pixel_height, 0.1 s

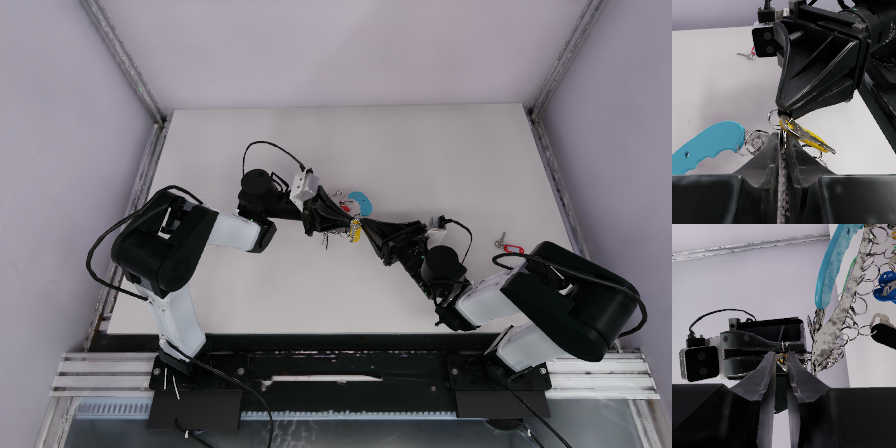R 51 685 383, -51 2 86, -8 99 -7, 3. L 7 685 395, 99 -5 -15, -15 -1 -99, 2. Camera 853, -3 87 49, 100 3 0

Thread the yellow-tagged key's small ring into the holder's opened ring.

R370224168500508499497 L348220167499500500498
